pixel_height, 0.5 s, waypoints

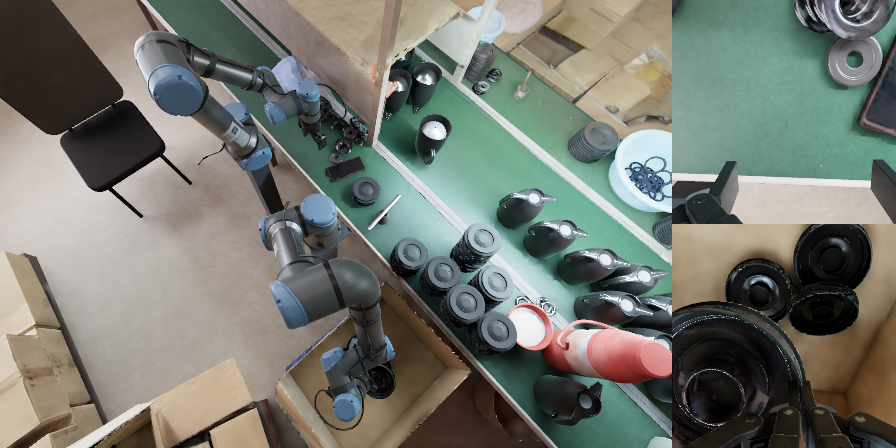R 109 1396 -74, 26 93 26, -78 4 63, 3. L -96 1231 827, 0 100 0, 69 0 -73, 87. Camera 1361, 0 94 35, 100 0 0

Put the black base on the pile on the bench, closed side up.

R376350113508463512497 L313142130500500500501
